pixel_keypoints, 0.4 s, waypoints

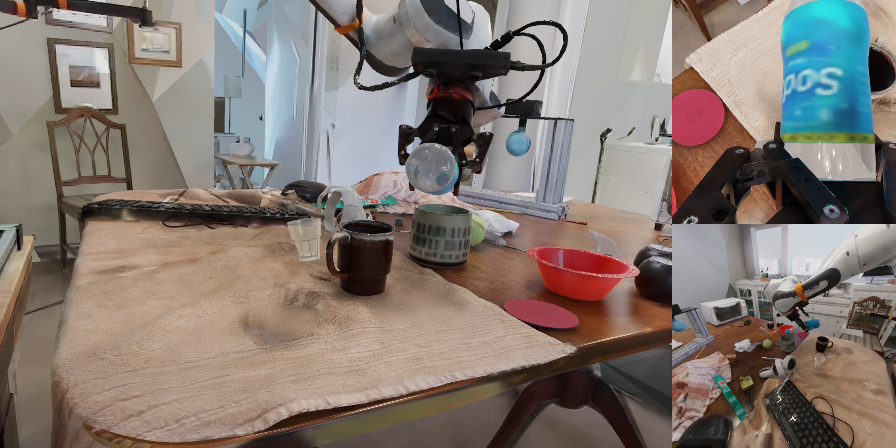R 142 -55 664, -26 87 -43, -95 -14 29, 60. Camera 232, 7 -97 -23

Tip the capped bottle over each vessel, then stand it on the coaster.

R615348497616447506589443488
